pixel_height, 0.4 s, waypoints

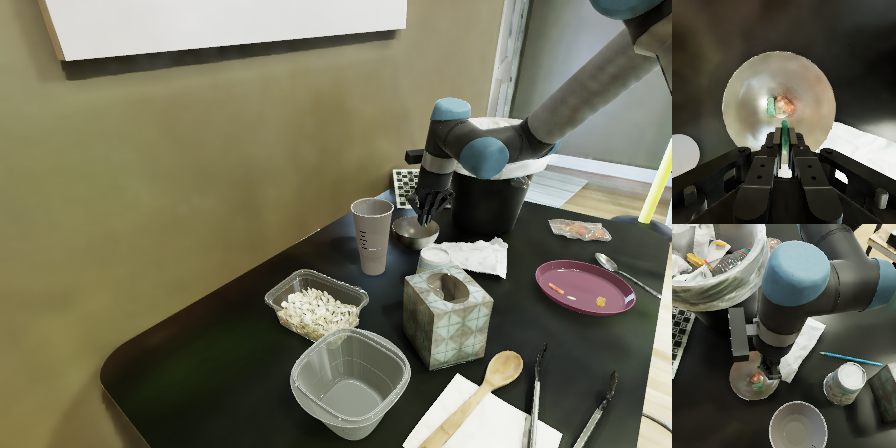R 208 454 871, -9 98 20, 96 3 27, 5. Camera 553, -2 47 88, 100 4 0

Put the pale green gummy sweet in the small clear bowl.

R414235039500500500495
